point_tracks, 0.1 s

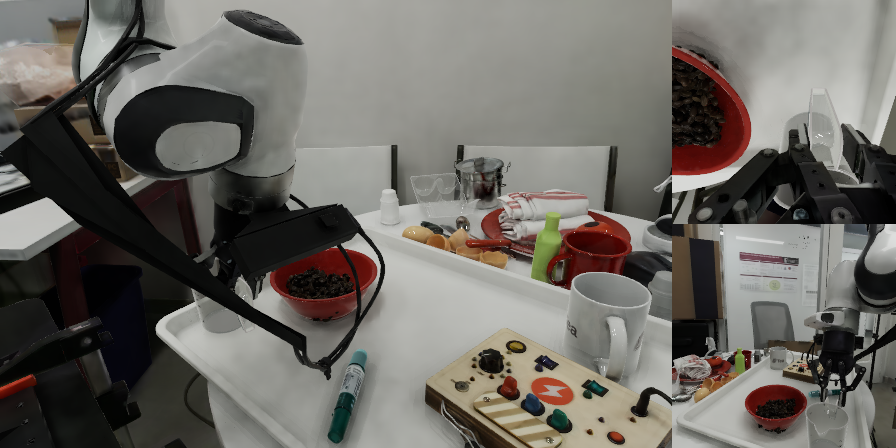R -124 91 605, -18 77 61, -78 27 -57, 27. Camera 403, -6 -92 -39
0: (246.7, 222.8, 0.532)
1: (256.3, 287.5, 0.618)
2: (224.5, 300.1, 0.592)

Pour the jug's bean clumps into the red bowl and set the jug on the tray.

0: (250.0, 228.1, 0.533)
1: (252.3, 295.4, 0.613)
2: (238.8, 301.2, 0.601)
